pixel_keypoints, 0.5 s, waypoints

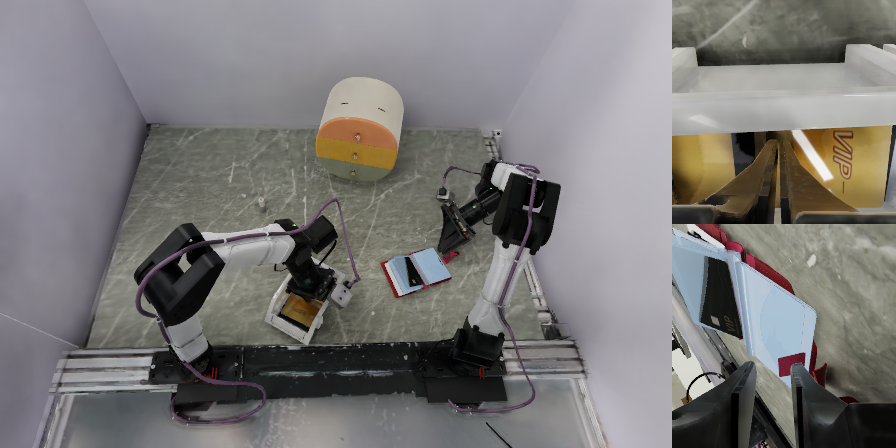R 284 62 1028, -76 55 35, 54 23 81, 23. L -64 184 949, 31 71 63, -47 69 -55, 1. Camera 938, 4 -51 -86

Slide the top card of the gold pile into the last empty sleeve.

R645498501602532498608536504 L458557499471616492481594506
